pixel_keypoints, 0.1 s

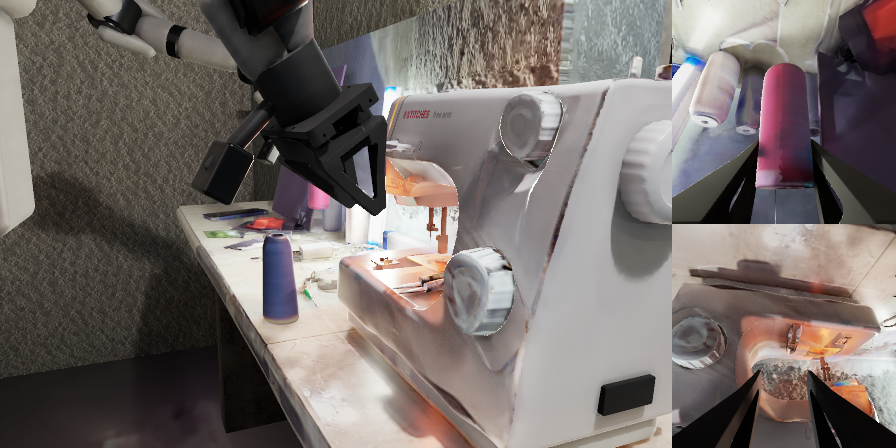R 22 -23 442, 47 77 43, -49 -18 85, 39. L -39 -127 1111, 40 78 48, -61 -16 78, 42. Camera 256, 0 -98 -20

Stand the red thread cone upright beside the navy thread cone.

R455276500546468495507453504 L458342498480414483485415513
